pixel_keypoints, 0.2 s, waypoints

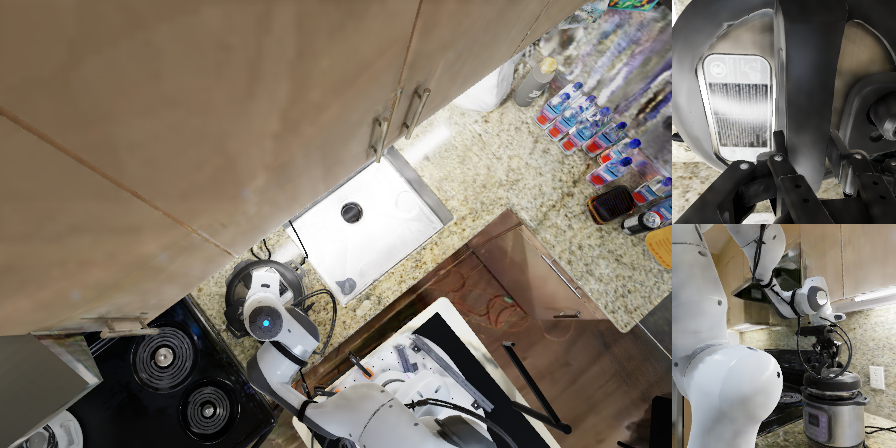R -210 203 1215, -18 0 98, -77 63 -14, 30. Camera 1690, 0 -22 -98

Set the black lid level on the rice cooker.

R426621521428605517423613520
